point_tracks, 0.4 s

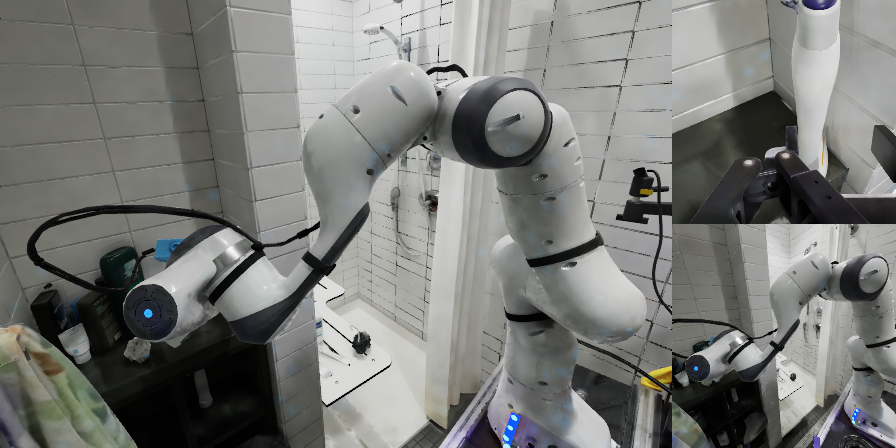R -241 138 727, -6 9 99, 100 -4 6, 58. Camera 639, -4 -94 -34
0: (210.8, 292.0, 0.608)
1: (210.5, 286.6, 0.725)
2: (245.9, 284.7, 0.730)

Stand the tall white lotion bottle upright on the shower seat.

0: (190.8, 293.4, 0.603)
1: (197.0, 285.2, 0.722)
2: (232.1, 283.3, 0.723)
